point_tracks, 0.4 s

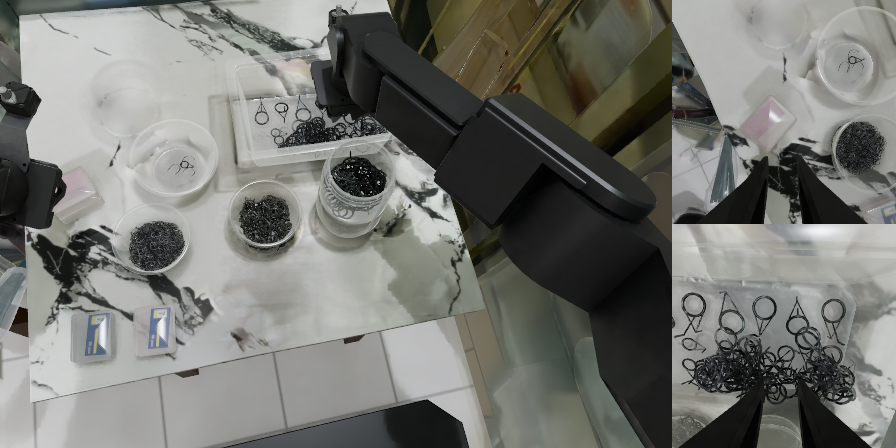R 11 -162 772, -13 31 94, 97 -15 18, 26. L -340 -43 623, 0 -6 100, 97 24 2, 22. Camera 718, 10 -35 -93
0: (357.1, 65.3, 0.659)
1: (328.0, 115.4, 0.768)
2: (358.7, 111.8, 0.777)
10: (-19.0, 187.3, 0.504)
11: (66.5, 192.3, 0.624)
12: (31.5, 183.5, 0.623)

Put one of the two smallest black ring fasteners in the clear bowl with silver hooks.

0: (363.9, 73.3, 0.673)
1: (336.3, 122.1, 0.783)
2: (366.8, 118.7, 0.790)
10: (-19.0, 187.2, 0.504)
11: (66.3, 192.2, 0.624)
12: (31.6, 183.4, 0.623)
